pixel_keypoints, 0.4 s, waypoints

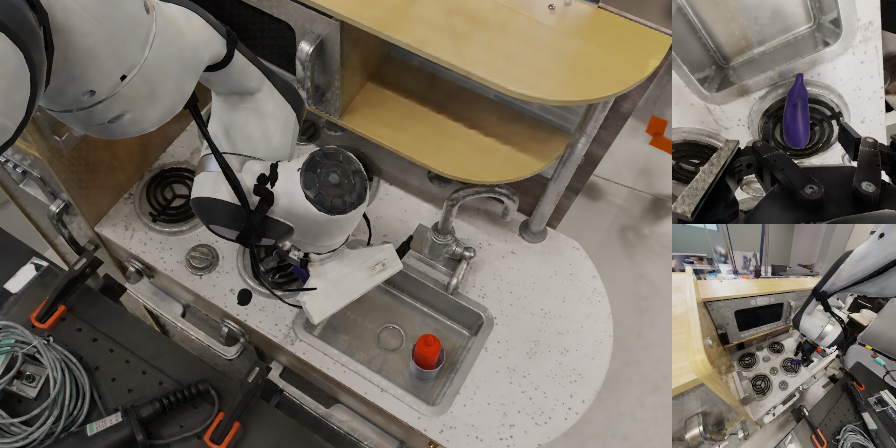R -61 51 955, -17 28 94, -81 50 -30, 70. Camera 913, 0 -49 -87

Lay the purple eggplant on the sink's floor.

R470526526485535522437580525
